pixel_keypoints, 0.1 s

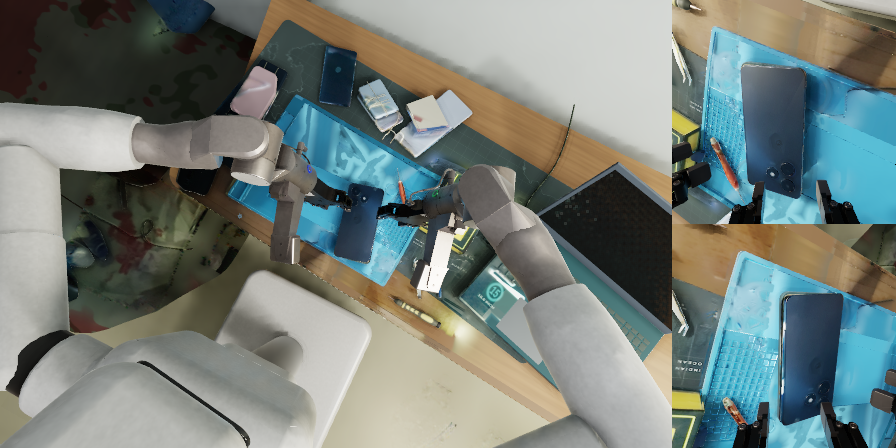R 113 -11 821, -40 10 91, -89 -25 -37, 44. L -1 -38 826, 40 26 88, -89 -10 44, 44. Camera 892, 0 -19 -98

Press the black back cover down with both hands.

R593480497572498499542484497 L472441498484469500515474498
